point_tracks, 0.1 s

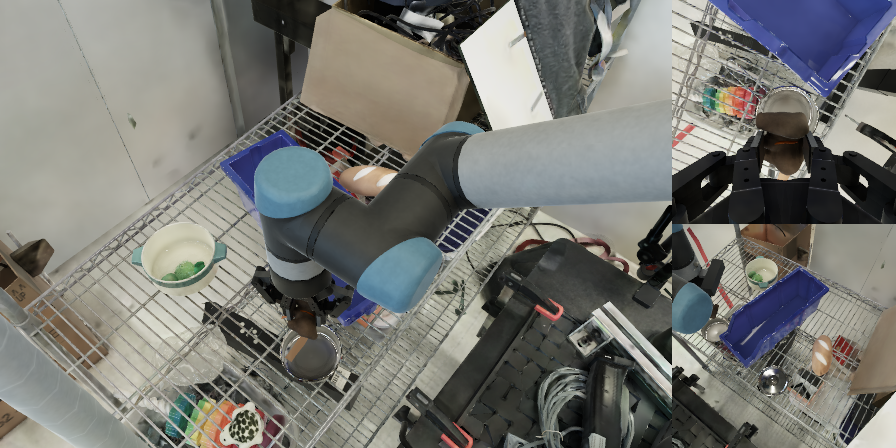R -43 124 745, 0 58 81, 97 19 -13, 33. Camera 825, 0 -59 -81
0: (300.9, 268.3, 0.647)
1: (287.3, 308.1, 0.748)
2: (323.8, 316.1, 0.741)

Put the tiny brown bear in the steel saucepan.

0: (305.9, 298.1, 0.707)
1: (298.0, 332.7, 0.807)
2: (321.7, 338.0, 0.802)
